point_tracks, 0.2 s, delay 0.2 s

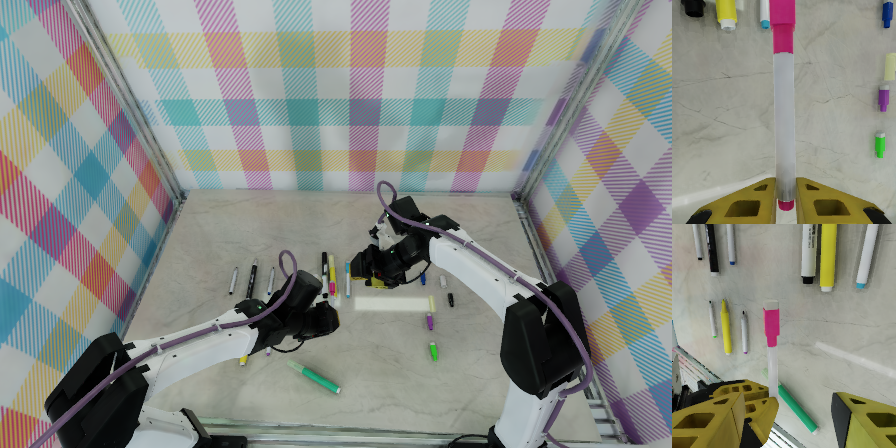R 59 127 811, -63 48 62, 78 37 51, 43. L -12 223 806, 52 23 82, 83 -35 -43, 9. Camera 868, -2 -63 -77
0: (400.3, 257.2, 0.737)
1: (351.3, 275.0, 0.795)
2: (371.7, 283.0, 0.827)
10: (298.7, 321.1, 0.708)
11: (335.9, 320.1, 0.800)
12: (325.6, 323.0, 0.813)

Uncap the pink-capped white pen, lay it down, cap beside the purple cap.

0: (387.8, 258.3, 0.766)
1: (340.7, 274.6, 0.822)
2: (360.5, 284.1, 0.853)
10: (298.2, 320.5, 0.714)
11: (339.6, 318.8, 0.798)
12: (333.1, 321.2, 0.808)
